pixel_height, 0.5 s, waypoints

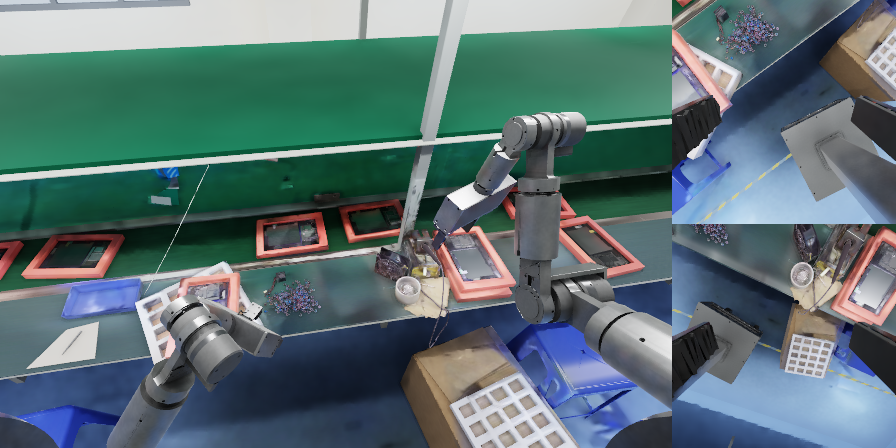R 284 575 516, -8 99 12, 84 0 54, 96. L -173 709 331, 17 93 33, 89 0 -46, 96. Base. Camera 1084, 0 72 69, 100 -1 0

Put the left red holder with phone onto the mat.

R452235509 L260333375500500500499 B519517485
